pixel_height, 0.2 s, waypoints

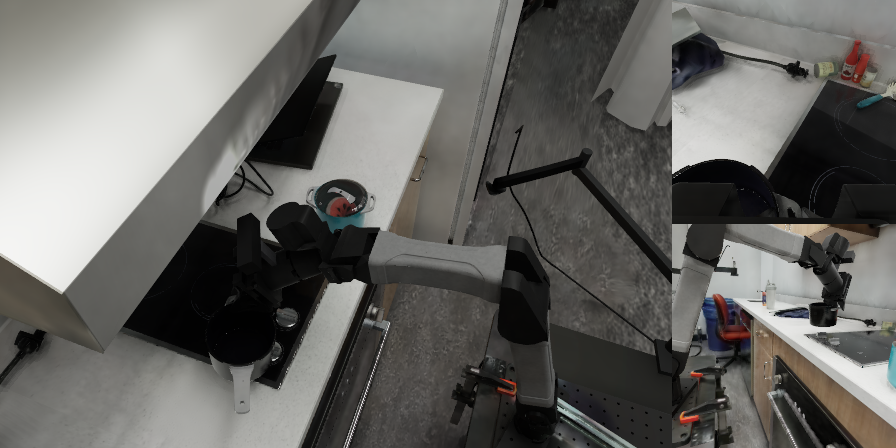R -169 763 492, -89 44 -9, -12 -4 99, 21. Camera 883, 0 75 66, 100 0 0

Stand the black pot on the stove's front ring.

R236281122498515501479
